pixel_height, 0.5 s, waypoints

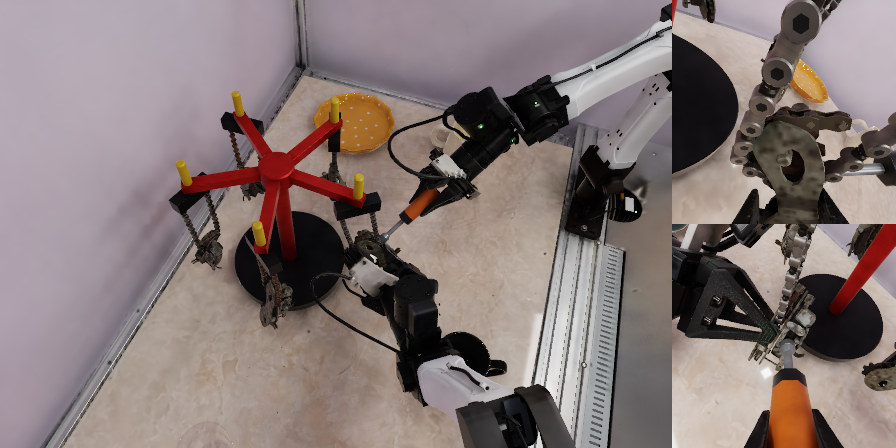R 153 713 512, -68 62 -39, -60 -16 79, 24. L 80 768 438, -23 27 93, 70 -62 36, 35. Camera 885, 0 83 55, 100 0 0

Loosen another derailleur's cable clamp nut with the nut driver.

R422206174588420552476 L381256118501501500466
